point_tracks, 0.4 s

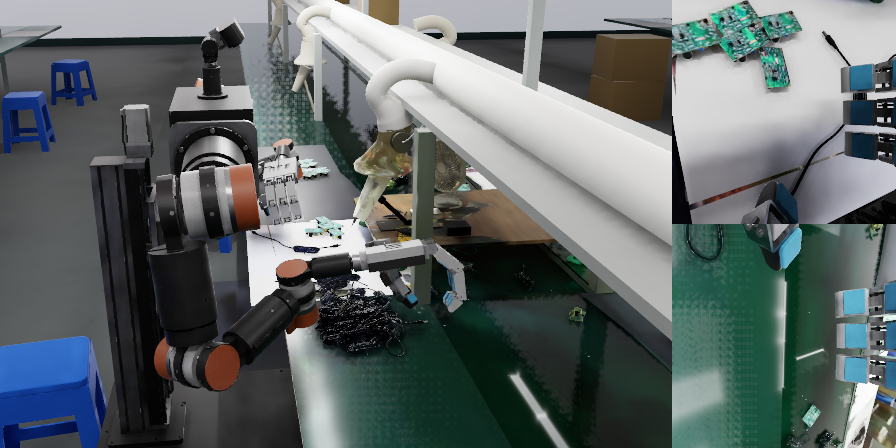R 189 161 1560, 26 95 16, -80 12 59, 53, tips -100 -59 140, -108 -125 141, -83 -144 139, -56 -159 135. L -185 -28 2314, 18 90 40, 51 26 -82, 64, tips -102 58 140, -113 138 143, -84 151 141, -54 161 136. Camera 838, 0 -94 -34
0: (412.4, 247.0, 1.541)
1: (442.2, 300.4, 1.538)
2: (411.8, 302.6, 1.581)
3: (-0.100, -0.059, 0.140)
4: (-0.108, -0.125, 0.141)
5: (-0.083, -0.144, 0.139)
6: (-0.056, -0.159, 0.135)
10: (267.7, 178.9, 2.266)
11: (282.1, 218.3, 2.279)
12: (270.1, 211.4, 2.348)
13: (-0.102, 0.058, 0.140)
14: (-0.113, 0.138, 0.143)
15: (-0.084, 0.151, 0.141)
16: (-0.054, 0.161, 0.136)

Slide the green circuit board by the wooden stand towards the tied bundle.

0: (411.8, 244.9, 1.555)
1: (442.7, 296.5, 1.559)
2: (410.7, 300.1, 1.596)
4: (-0.108, -0.124, 0.141)
10: (271.9, 178.7, 2.264)
11: (287.8, 217.7, 2.273)
12: (278.0, 211.0, 2.347)
13: (-0.102, 0.057, 0.140)
